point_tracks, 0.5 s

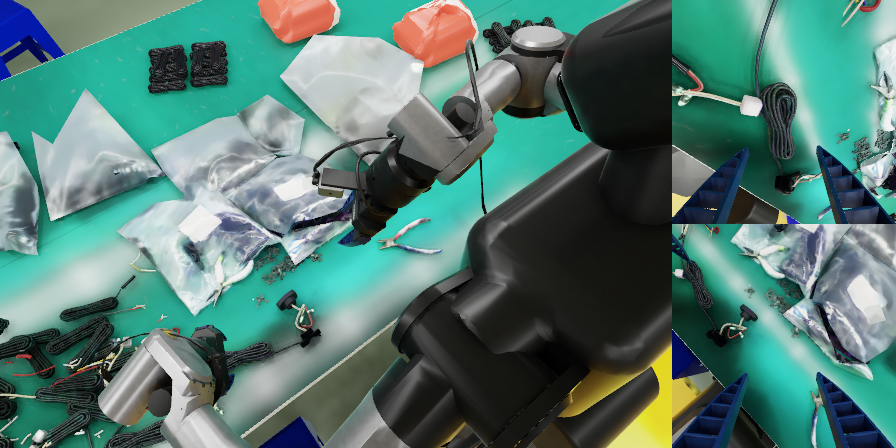R 20 2 838, -44 39 81, 10 -87 48, 68. L -215 266 873, 16 21 96, -27 -93 25, 67. Camera 963, 0 -50 -87
0: (378.5, 197.3, 0.741)
1: (344.1, 245.6, 0.817)
2: (348.2, 205.5, 0.859)
10: (200.5, 363.3, 0.757)
11: (223.4, 336.0, 0.883)
12: (232.5, 379.8, 0.862)

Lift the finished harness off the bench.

0: (378.5, 197.3, 0.741)
1: (344.1, 245.4, 0.818)
2: (348.2, 205.7, 0.859)
10: (214.5, 362.3, 0.816)
11: (233.5, 336.8, 0.943)
12: (243.3, 377.5, 0.921)
